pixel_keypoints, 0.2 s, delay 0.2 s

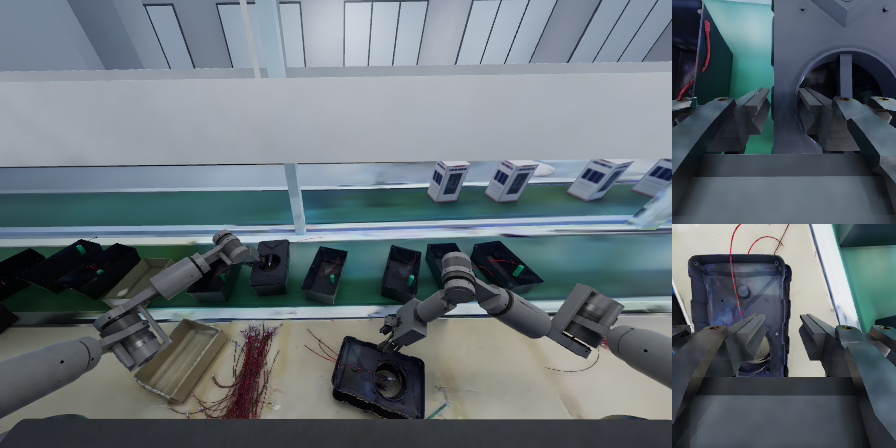R 152 371 694, -32 66 68, 31 -61 73, 39. L -374 185 1003, -3 41 91, 99 -8 7, 31. Base. Camera 901, -1 -77 -64

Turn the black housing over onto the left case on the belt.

R566653500545688494548656505 L412549503423558502419559504 B500500500
